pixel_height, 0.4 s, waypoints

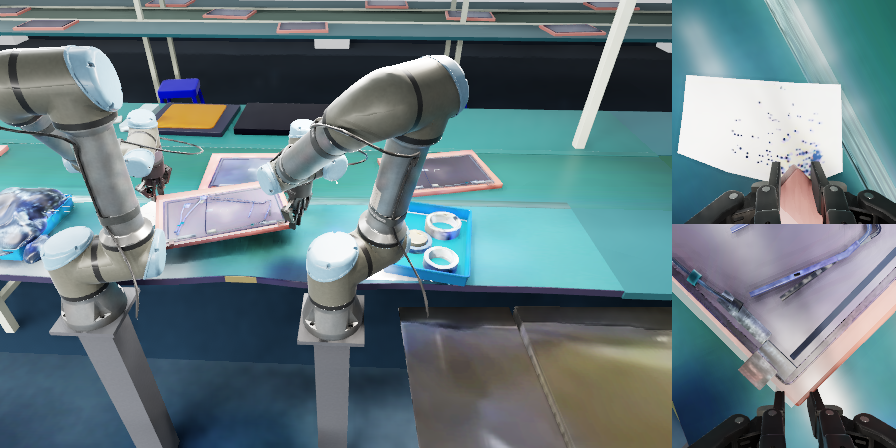R -126 805 1100, -14 99 2, 47 6 88, 22. L -586 800 1246, -17 95 25, 48 -14 87, 29. Camera 881, 0 59 81, 100 0 0

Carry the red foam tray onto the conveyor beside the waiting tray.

R272211078501503501478 L143184082500502500472
